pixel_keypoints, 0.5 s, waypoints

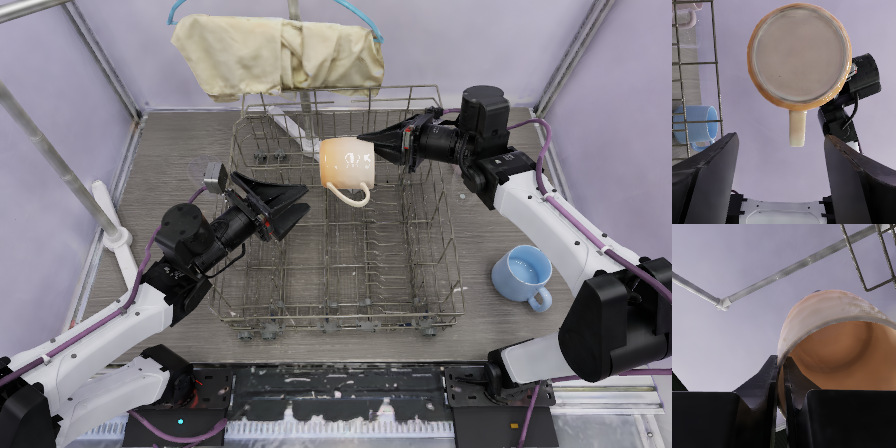R 52 -143 679, -88 -25 39, 1 83 55, 5. L -63 -43 683, 70 -63 33, 0 -45 -89, 60. Camera 856, -1 -50 -87

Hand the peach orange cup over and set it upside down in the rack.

R600394500531366504530383500 L456514491508423490508464496
